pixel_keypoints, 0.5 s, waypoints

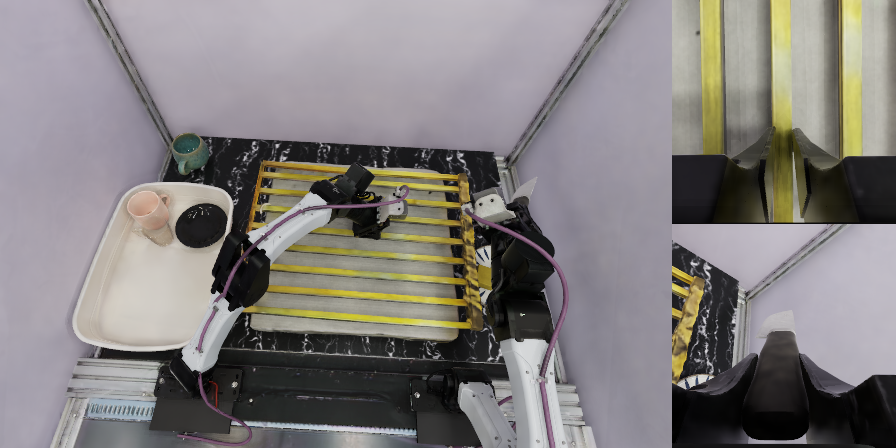R 358 -26 742, 23 -79 57, 69 -28 -66, 33. L 114 23 989, 73 38 57, -7 87 -49, 17. Camera 985, 2 -49 -87

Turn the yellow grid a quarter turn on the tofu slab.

R680556500672483486681479515 L510493519542521521542511512
